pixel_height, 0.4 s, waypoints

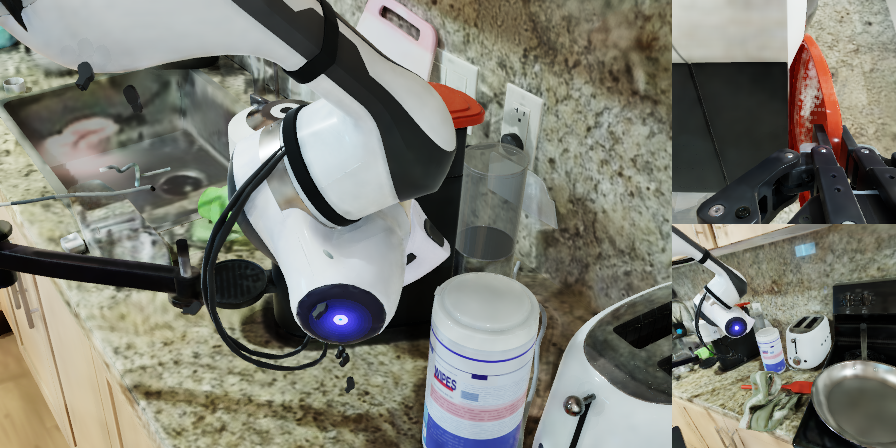R 54 416 829, 15 0 99, 2 -100 0, 12. Camera 742, 0 55 83, 100 0 0

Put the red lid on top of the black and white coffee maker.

R387125321499502498488
